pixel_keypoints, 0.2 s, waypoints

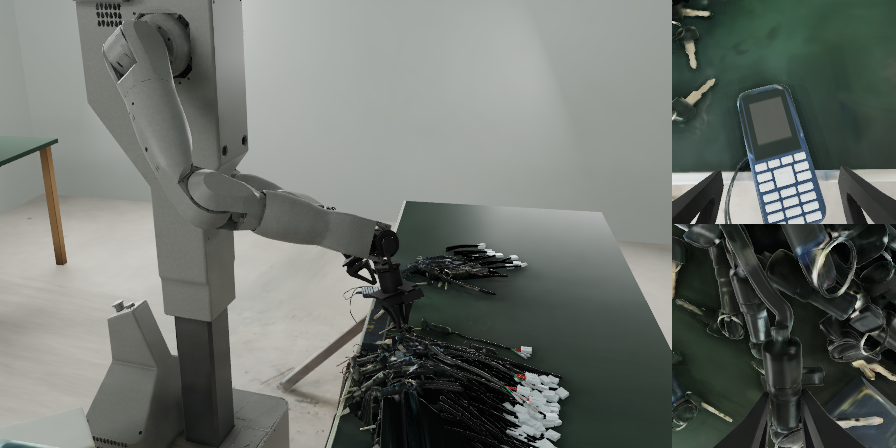R 159 242 1712, 25 95 21, -86 31 -39, 19. L 109 147 1993, 65 74 14, -20 35 -92, 72. Camera 881, 0 -94 -34

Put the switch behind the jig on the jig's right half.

R551578496566644496559649500 L511531497536588495540567499
